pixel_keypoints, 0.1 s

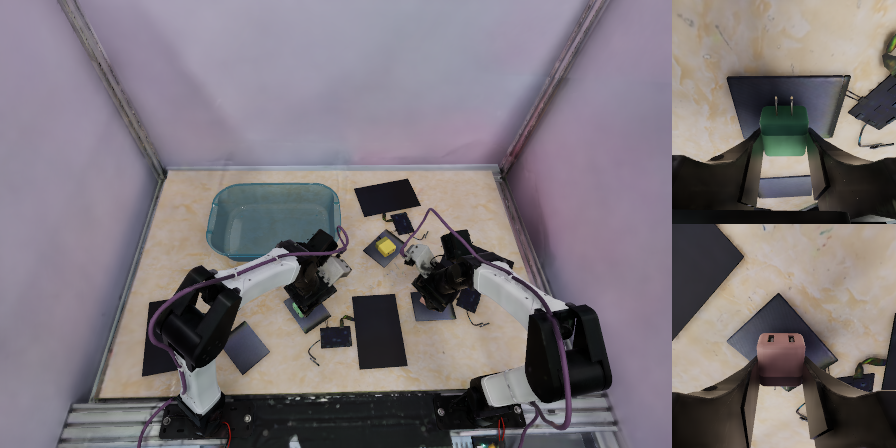R 253 196 978, -33 34 88, 62 -63 47, 41. L -85 211 972, 12 49 86, 60 65 -46, 41. Camera 949, 2 -57 -82

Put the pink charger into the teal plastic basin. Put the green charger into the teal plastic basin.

R609573462577591475585578461 L455577444469608459460594446
